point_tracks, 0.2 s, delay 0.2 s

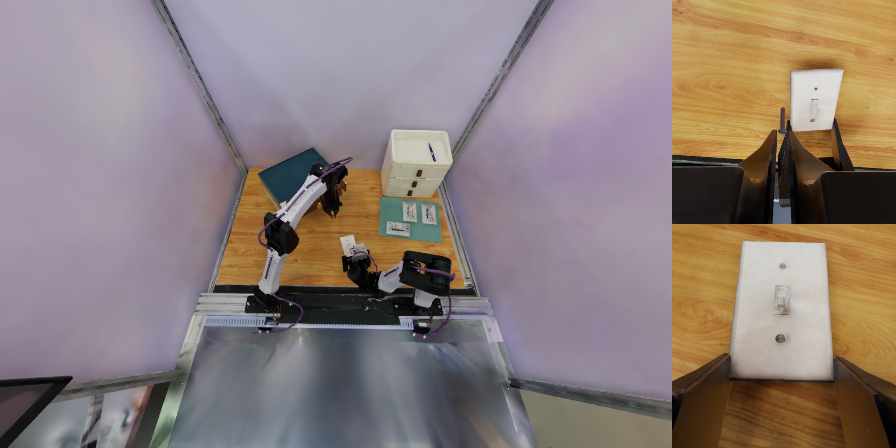R 75 147 988, -24 -63 74, 97 -23 12, 70. L -14 -42 930, 6 36 93, 97 -22 3, 5. Camera 954, 0 -50 -86
0: (360.8, 277.1, 0.899)
1: (342.9, 258.4, 0.982)
2: (361.6, 253.6, 0.993)
10: (330.6, 201.5, 0.818)
11: (335.7, 213.7, 0.930)
12: (330.0, 214.9, 0.929)

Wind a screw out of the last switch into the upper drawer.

0: (360.8, 277.1, 0.899)
1: (344.4, 258.0, 0.983)
2: (360.2, 253.9, 0.992)
10: (314.2, 192.1, 0.783)
11: (324.2, 203.0, 0.896)
12: (319.6, 202.5, 0.900)
